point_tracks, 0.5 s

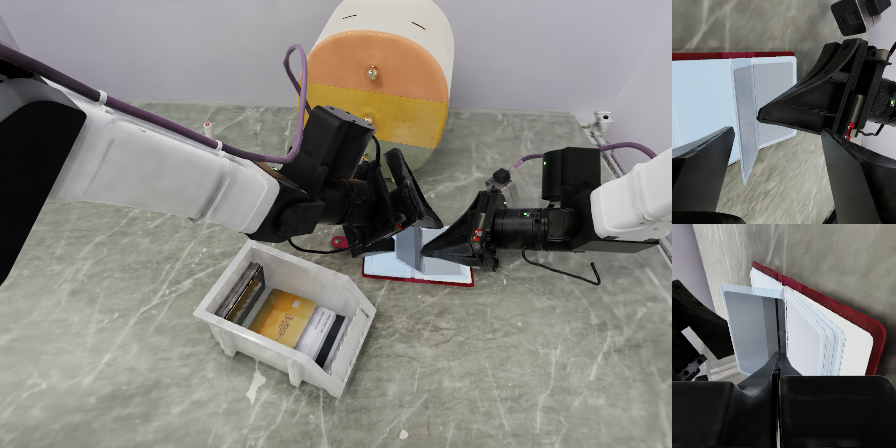R 139 33 616, -82 -1 57, 43 65 63, 0. L 104 9 583, 69 3 72, 66 -42 -62, 71. Camera 501, 3 -66 -75
0: (519.0, 250.0, 0.548)
1: (429.2, 242.2, 0.610)
2: (433.1, 250.7, 0.622)
10: (353.9, 228.7, 0.497)
11: (438.4, 216.3, 0.555)
12: (387.3, 243.4, 0.611)

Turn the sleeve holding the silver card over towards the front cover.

0: (552.2, 238.7, 0.519)
1: (455.2, 231.4, 0.587)
2: (464.0, 246.4, 0.607)
10: (359.7, 227.4, 0.493)
11: (441.7, 214.2, 0.555)
12: (390.1, 242.0, 0.609)
